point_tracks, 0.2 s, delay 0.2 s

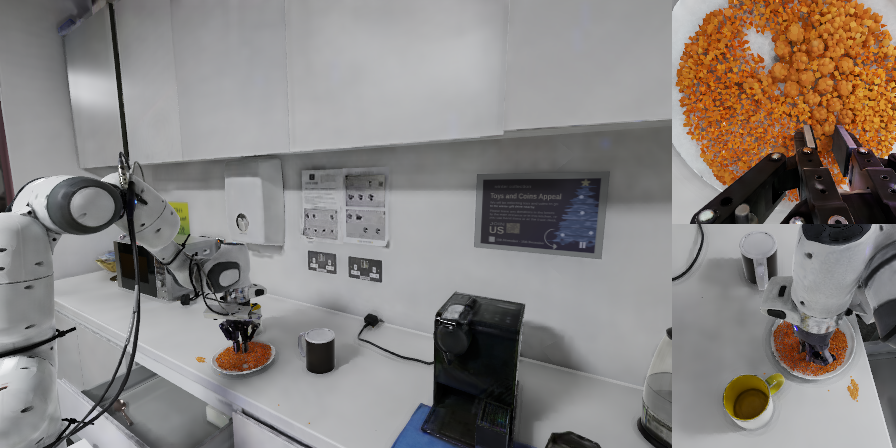R -301 397 1048, 2 99 15, -99 0 17, 20. Camera 552, -2 -99 -14
0: (238.6, 313.1, 1.031)
1: (247.1, 349.4, 1.045)
2: (235.2, 348.6, 1.052)

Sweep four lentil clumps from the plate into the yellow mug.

0: (239.1, 287.5, 1.048)
1: (243.9, 323.7, 1.062)
2: (238.2, 323.2, 1.067)
